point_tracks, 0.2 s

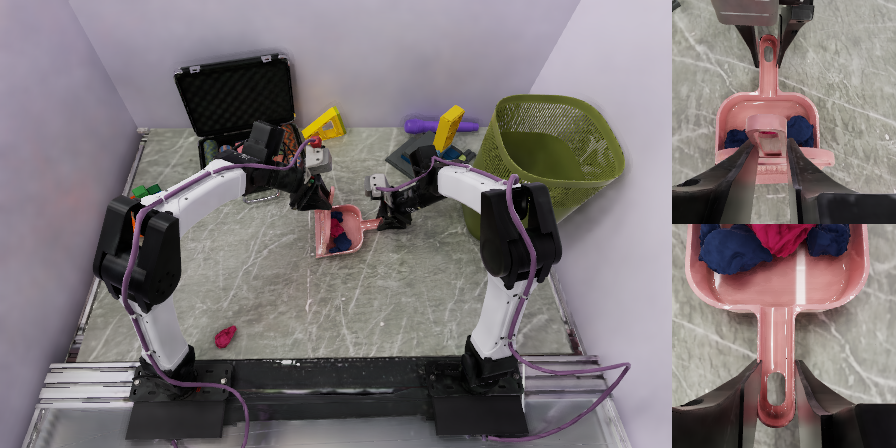R 110 -4 944, -75 35 56, -5 -88 48, 26. L -18 -53 840, 90 22 39, 3 84 -55, 22. Camera 858, 2 -52 -86
0: (420.7, 204.7, 0.878)
1: (380.1, 230.6, 0.933)
2: (378.2, 214.7, 0.955)
10: (277.2, 186.8, 0.793)
11: (328.2, 208.0, 0.828)
12: (327.8, 193.2, 0.851)

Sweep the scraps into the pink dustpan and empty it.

0: (420.7, 204.7, 0.878)
1: (379.6, 226.0, 0.939)
2: (378.7, 219.1, 0.949)
10: (260.4, 176.6, 0.767)
11: (314.1, 193.4, 0.809)
12: (313.9, 186.1, 0.819)
